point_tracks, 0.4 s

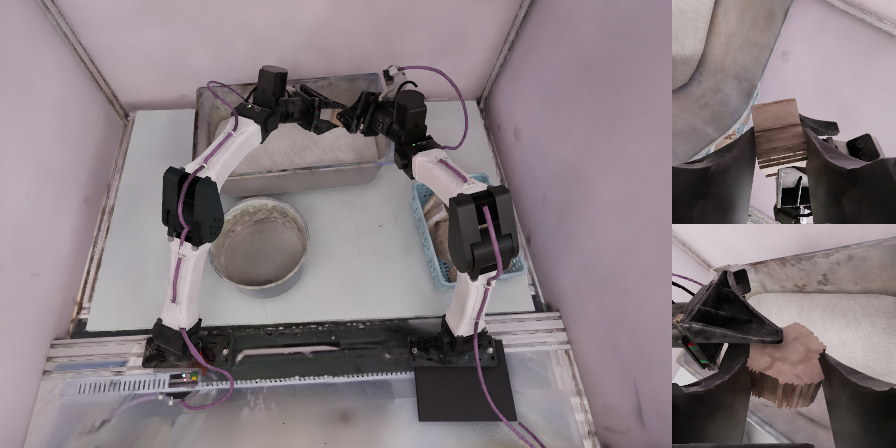R 36 -267 962, -62 -60 51, 72 -18 67, 58. L 6 -270 973, 78 -20 59, 20 -81 -55, 40. Camera 966, 1 -46 -89
0: (384.1, 138.5, 0.900)
1: (339.1, 114.6, 0.936)
2: (361.5, 114.7, 0.987)
10: (297.5, 116.7, 0.903)
11: (340.9, 102.7, 0.957)
12: (336.0, 126.1, 0.990)

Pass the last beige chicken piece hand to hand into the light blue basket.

0: (383.6, 139.0, 0.901)
1: (339.9, 115.6, 0.940)
2: (359.4, 115.8, 0.986)
10: (297.5, 116.1, 0.902)
11: (342.0, 97.2, 0.949)
12: (335.3, 128.9, 0.994)
